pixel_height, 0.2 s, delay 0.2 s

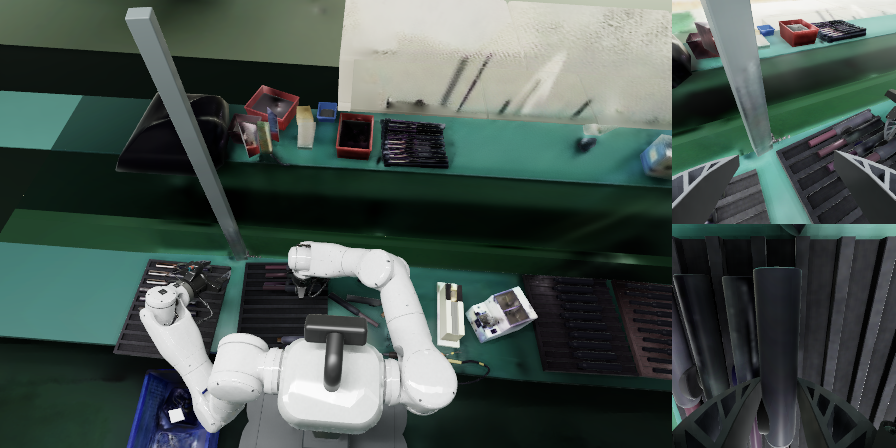R -109 1348 546, -13 99 1, 0 1 -100, 26. L -370 1188 547, 37 57 74, 90 -1 -44, 90. Camera 1423, 2 85 52, 100 -2 0

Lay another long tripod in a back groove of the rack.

R298289063499499501474
